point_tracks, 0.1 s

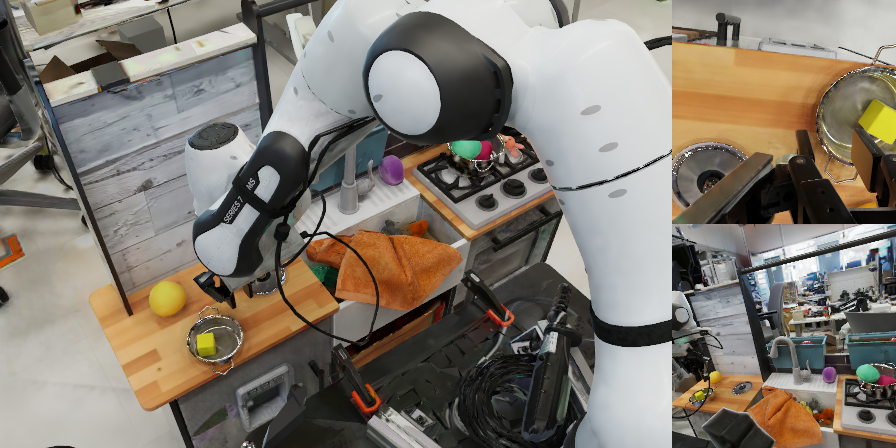R -164 123 1087, 0 70 71, -76 46 -45, 32. Camera 992, 0 -69 -72
0: (231.6, 248.7, 1.002)
1: (252.5, 288.6, 1.099)
2: (227.0, 304.3, 1.075)

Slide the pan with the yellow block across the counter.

0: (226.8, 250.9, 1.016)
1: (246.9, 289.6, 1.113)
2: (224.0, 303.9, 1.092)
